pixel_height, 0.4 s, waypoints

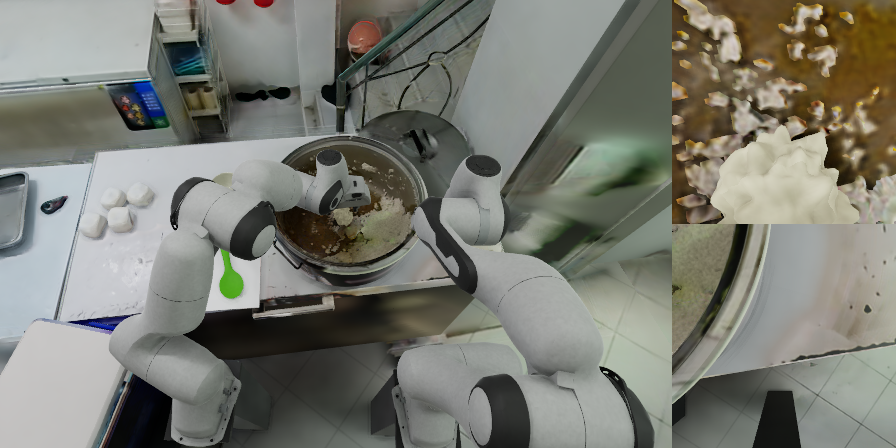R 304 901 498, 0 100 -1, 100 0 -4, 46. L 42 1136 716, 15 99 1, 99 -15 7, 78. Camera 1478, 2 86 50, 100 -2 0

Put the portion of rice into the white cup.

R447234577500500500501 L343214312500494498500
